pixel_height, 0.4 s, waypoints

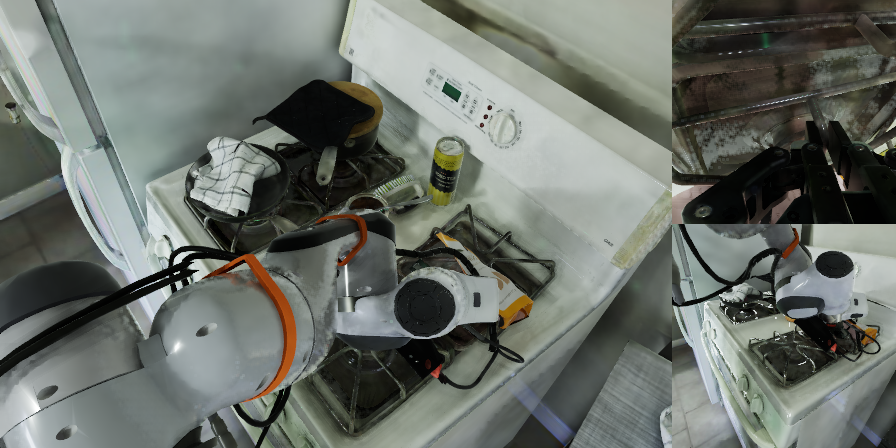R 193 810 530, 27 77 58, -65 -29 70, 10. Camera 863, 0 77 64, 100 0 0

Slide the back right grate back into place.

R434293053500509501490
